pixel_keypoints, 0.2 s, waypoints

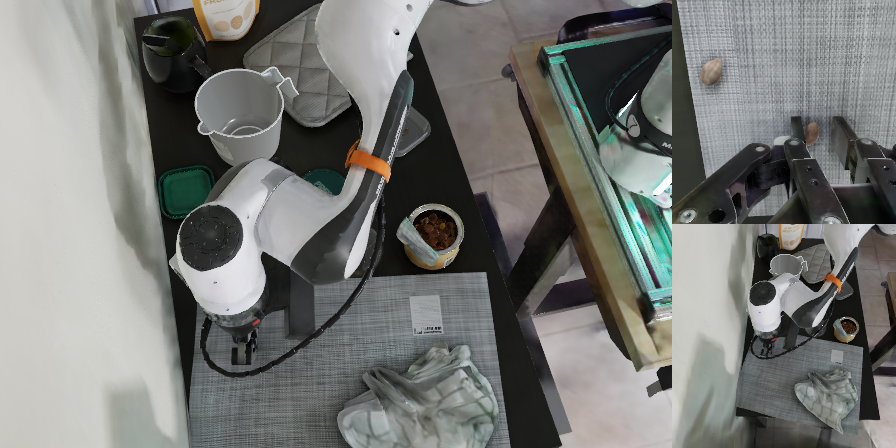R -126 162 1060, 0 44 90, 2 90 -44, 27. Camera 1039, 0 -43 -90

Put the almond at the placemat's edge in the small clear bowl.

R404621502415636503414688501
